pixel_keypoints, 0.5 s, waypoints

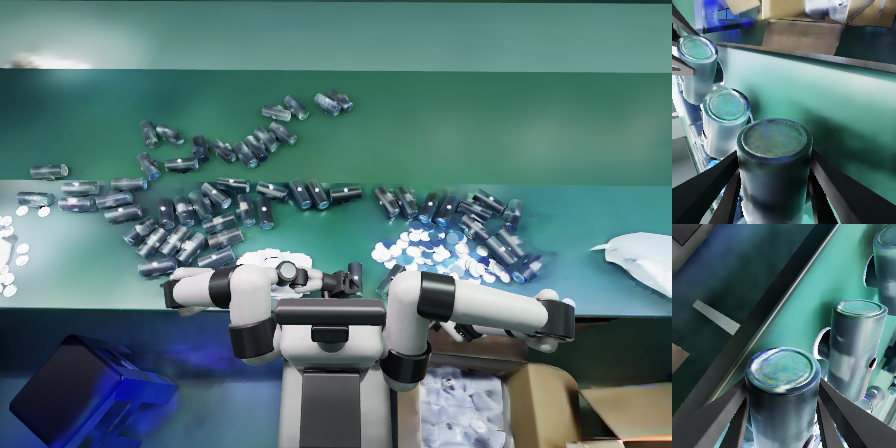R 246 255 1212, -49 -5 87, -55 -75 -36, 45. L 57 210 1238, 80 29 52, -59 35 72, 45. Camera 1233, 0 -46 -89

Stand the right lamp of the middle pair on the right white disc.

R606635502585634505571607498 L487586500510603505525594496
